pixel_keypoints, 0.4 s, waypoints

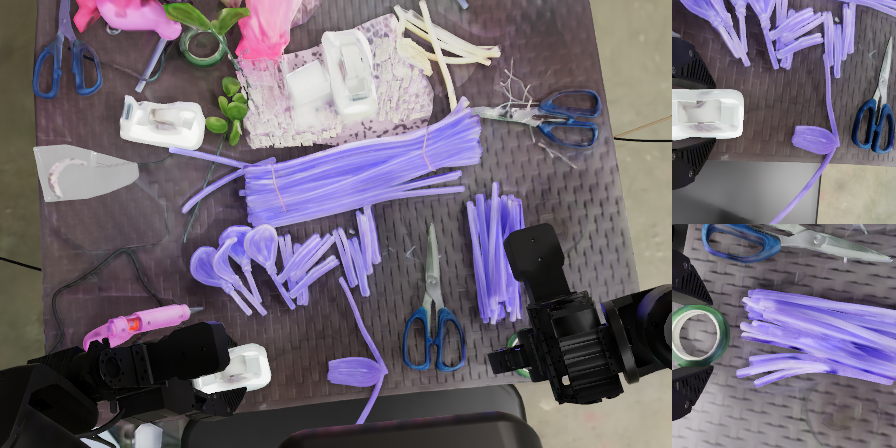R 235 152 1028, 1 18 98, 96 -28 5, 58. L -126 170 1004, 41 8 91, 23 96 -18, 47. Camera 1055, 0 -18 -98

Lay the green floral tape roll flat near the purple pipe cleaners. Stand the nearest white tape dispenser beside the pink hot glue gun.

R720684502657706501732673502 L335730501402770499386664502
